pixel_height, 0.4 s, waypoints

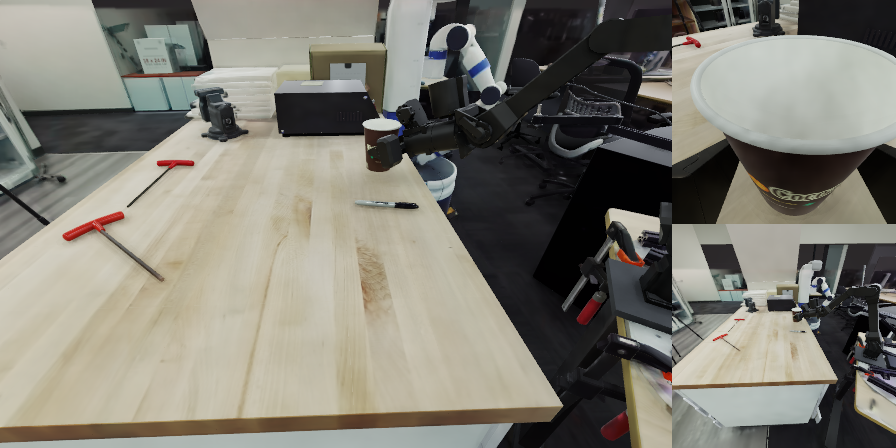R 108 250 694, -69 36 63, 68 0 74, 74. Camera 334, -1 56 83, 100 1 0

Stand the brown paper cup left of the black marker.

R355171089500466500501
